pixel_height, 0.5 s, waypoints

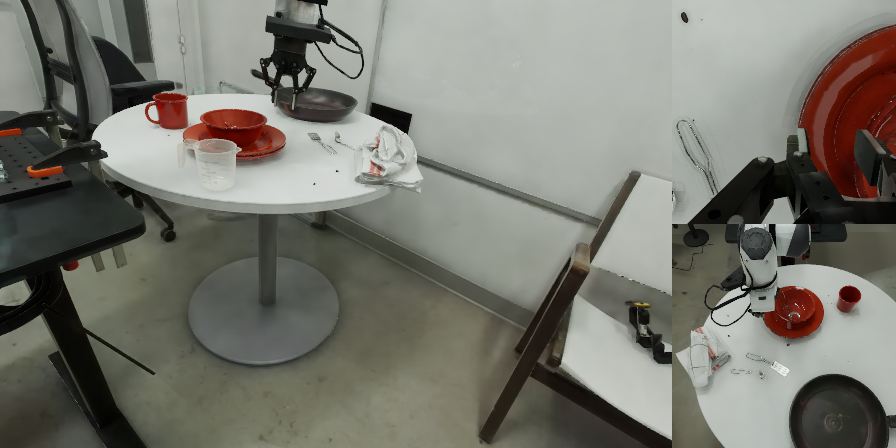R -103 220 889, -6 99 -12, -99 -8 -15, 38. Camera 353, 6 53 85, 99 -11 0

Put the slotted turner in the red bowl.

R317119089517472498499
